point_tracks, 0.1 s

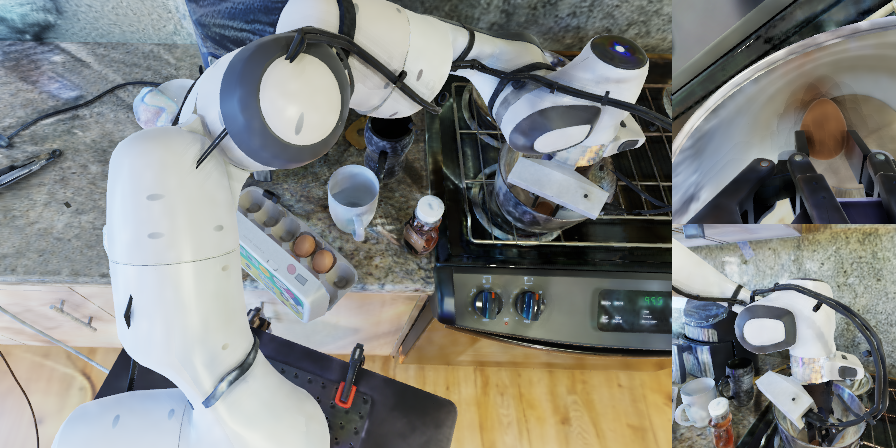R 383 -33 856, 12 51 85, -80 -46 39, 33. Camera 798, 0 -45 -89
0: (565.1, 164.7, 0.754)
1: (560.2, 212.2, 0.845)
2: (532.1, 199.4, 0.866)

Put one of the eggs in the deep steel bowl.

0: (563.8, 163.5, 0.754)
1: (564.5, 214.5, 0.839)
2: (528.0, 198.6, 0.868)
